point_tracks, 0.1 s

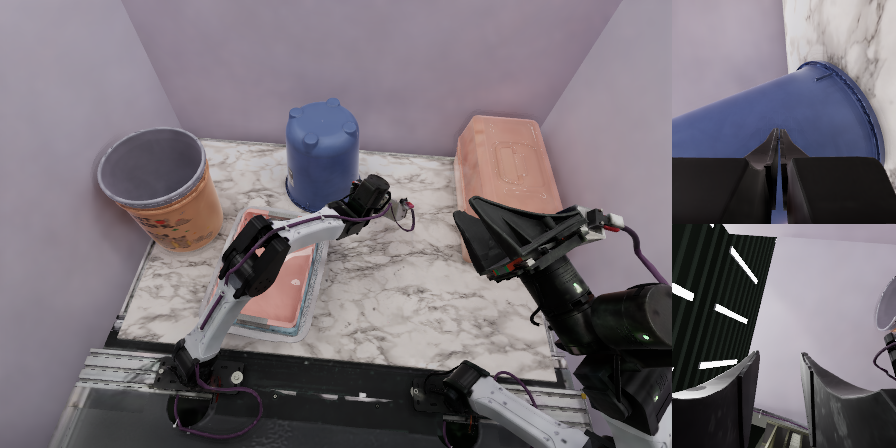R 169 -15 437, -48 -85 20, -16 31 94, 37. L 73 -116 1038, 27 -47 84, -14 84 52, 3. Camera 939, 2 -54 -84
0: (533.8, 300.3, 0.413)
1: (488.6, 202.9, 0.410)
2: (463.6, 219.0, 0.464)
10: (351.5, 201.3, 0.937)
11: (360.5, 187.3, 1.044)
12: (362.0, 180.2, 1.032)

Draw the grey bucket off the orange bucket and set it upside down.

0: (533.7, 300.1, 0.413)
1: (488.5, 202.8, 0.410)
2: (463.7, 218.9, 0.464)
10: (353.7, 196.9, 0.892)
11: (360.1, 181.8, 0.999)
12: (360.7, 174.4, 0.988)
